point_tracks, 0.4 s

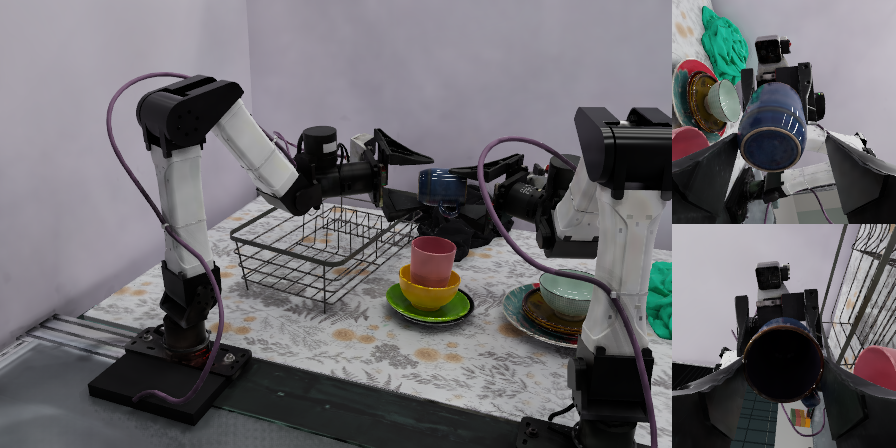R 208 -61 1064, -71 -34 61, 0 87 49, 64. L 152 -74 1070, 98 -13 15, -2 -82 -57, 82. Camera 579, 0 -92 -38
0: (519.5, 211.5, 0.990)
1: (459.3, 166.2, 1.043)
2: (454.8, 210.4, 1.084)
10: (356.2, 189.3, 1.052)
11: (425.9, 154.9, 1.041)
12: (422.1, 206.0, 1.099)

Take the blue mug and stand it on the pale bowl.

0: (520.0, 210.5, 0.989)
1: (458.6, 175.5, 1.051)
2: (456.2, 198.0, 1.072)
10: (332.9, 191.9, 1.046)
11: (404.3, 161.2, 1.037)
12: (398.6, 210.9, 1.096)
